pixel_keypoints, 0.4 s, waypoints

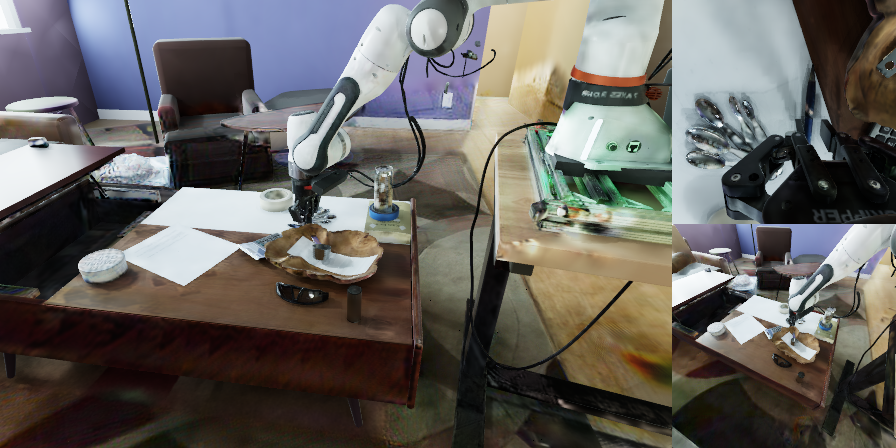R -92 7 1226, -1 88 47, -53 39 -75, 27. Camera 621, 0 -87 -48

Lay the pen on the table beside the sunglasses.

R468452503473501502466509508
